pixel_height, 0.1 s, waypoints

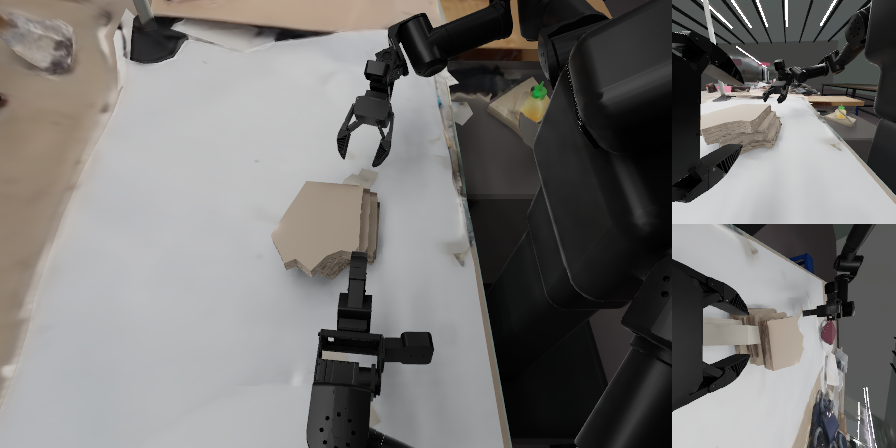R 44 794 677, -29 44 -85, -95 0 32, 67. L 36 761 396, 10 31 95, -3 95 -30, 94. Camera 894, -1 84 54, 100 1 0

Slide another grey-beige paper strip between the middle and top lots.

R364141130501501499521 L359267133500501500500
